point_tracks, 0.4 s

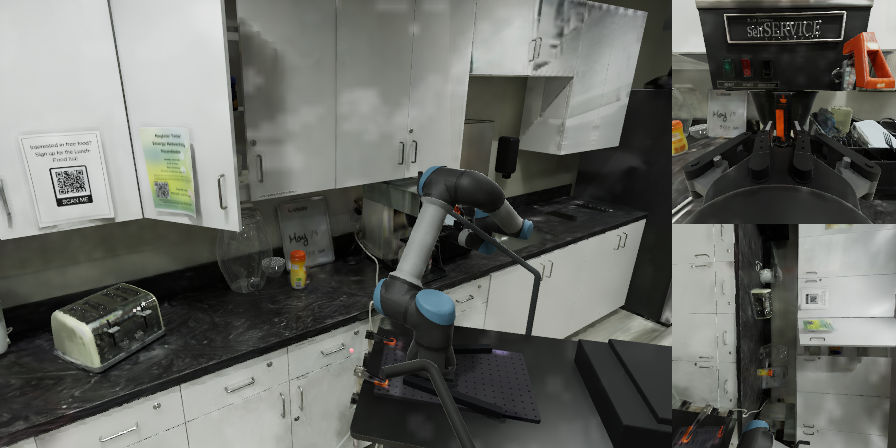R 465 14 1906, -55 -27 79, 83 -18 53, 31. Camera 901, 0 -95 -32
0: (457.2, 234.6, 1.812)
1: (432.9, 228.0, 1.893)
2: (440.6, 226.1, 1.920)

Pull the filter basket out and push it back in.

0: (462.5, 236.8, 1.789)
1: (439.9, 229.5, 1.878)
2: (442.9, 228.7, 1.888)
